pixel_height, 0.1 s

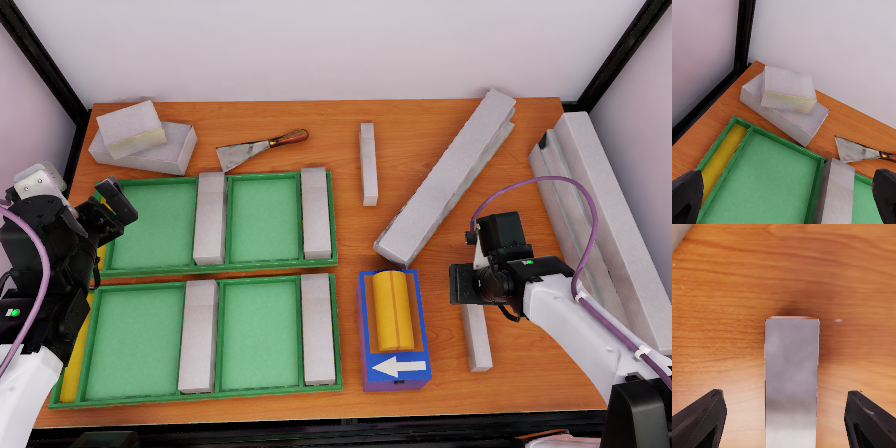R 262 813 307, 0 95 32, 100 0 1, 61. L -353 610 359, -25 42 88, 88 -29 38, 88. Camera 870, 2 88 47, 100 -2 0

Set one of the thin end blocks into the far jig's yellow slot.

R472287043502499499499 L085199260
